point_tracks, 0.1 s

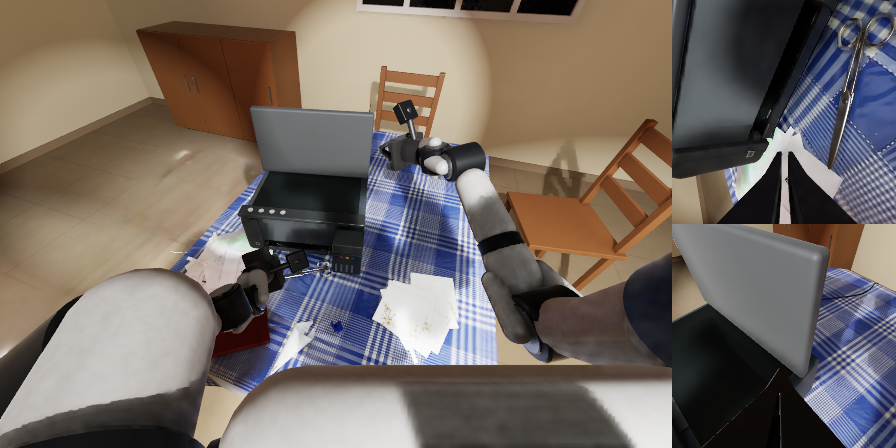R 121 -194 710, -55 -28 79, 81 -41 42, 0. L -155 95 701, 12 -14 98, 33 94 10, 5. Base. Camera 666, 0 -70 -71
0: (419.3, 152.3, 0.615)
1: (380.0, 150.2, 0.706)
2: (385.7, 147.9, 0.714)
10: (256.3, 276.7, 0.583)
11: (277.2, 265.6, 0.702)
12: (273.8, 256.7, 0.700)
base: (0.000, 0.000, 0.000)

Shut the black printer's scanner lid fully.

0: (419.2, 146.8, 0.619)
1: (380.4, 143.6, 0.709)
2: (386.2, 141.5, 0.717)
10: (258.3, 274.7, 0.588)
11: (278.4, 263.2, 0.707)
12: (276.0, 255.9, 0.705)
